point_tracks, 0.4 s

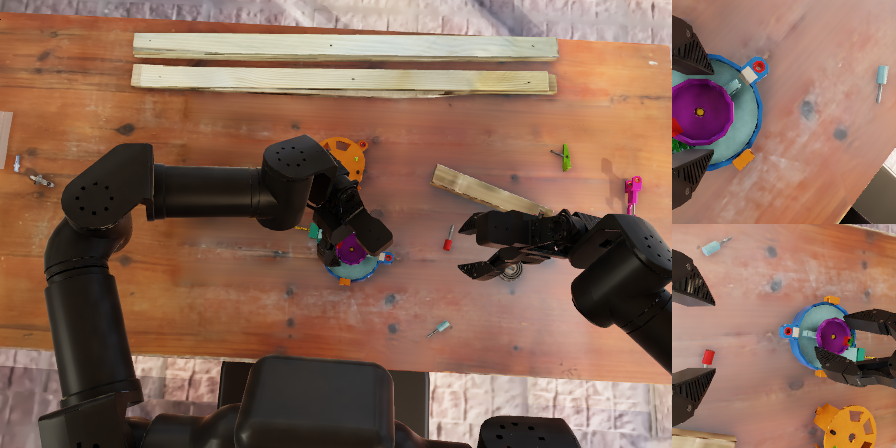R 238 47 1008, -42 17 89, 7 -97 22, 59. L 30 49 1090, 16 42 89, -79 60 -14, 71. Camera 1122, 0 -23 -97
0: (512.7, 239.7, 0.901)
1: (466.0, 270.9, 0.999)
2: (466.7, 228.4, 1.016)
10: (342.4, 223.3, 0.983)
11: (333.2, 262.8, 1.083)
12: (369.4, 234.9, 1.096)

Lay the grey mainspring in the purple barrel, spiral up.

0: (515.8, 245.3, 0.904)
1: (467.2, 276.9, 1.004)
2: (476.4, 226.0, 1.025)
10: (330.1, 219.3, 0.955)
11: (326.9, 259.6, 1.056)
12: (357.5, 232.1, 1.068)
